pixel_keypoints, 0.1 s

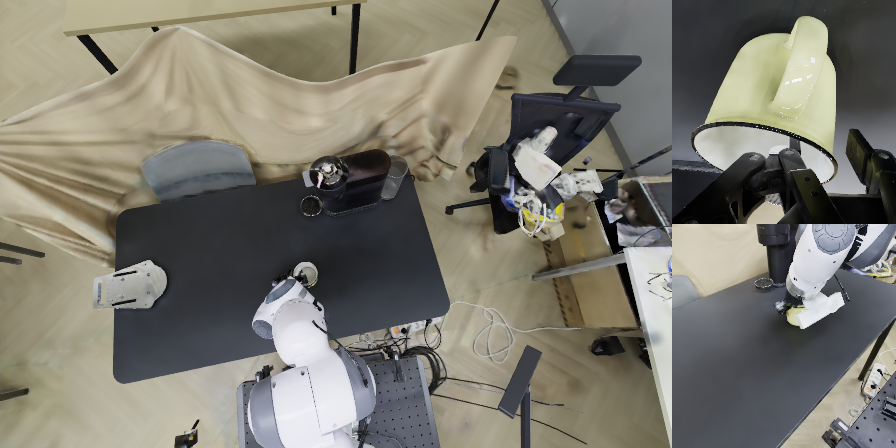R -155 190 1193, 14 -30 94, -99 3 15, 40. Camera 1258, 0 -31 -95

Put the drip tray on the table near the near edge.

R451596498467572499454573497
